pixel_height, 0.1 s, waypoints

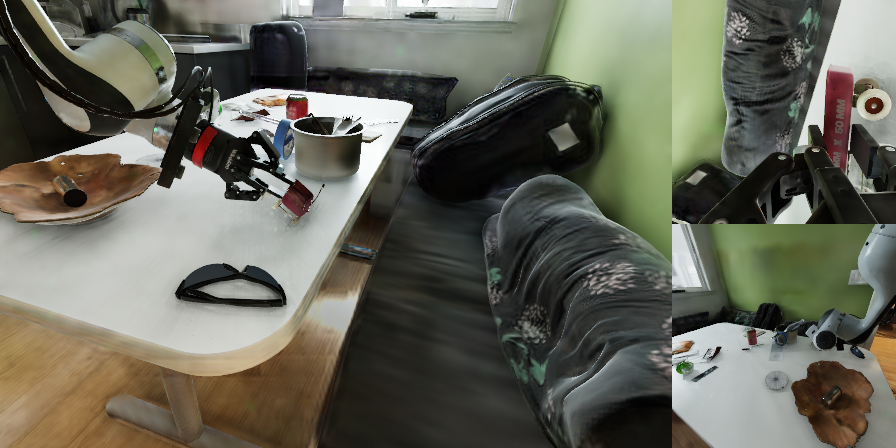R -79 256 557, 89 45 -12, -46 88 -10, 27. Camera 309, 2 50 86, 100 -4 0

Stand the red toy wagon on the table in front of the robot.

R281194038498498500501
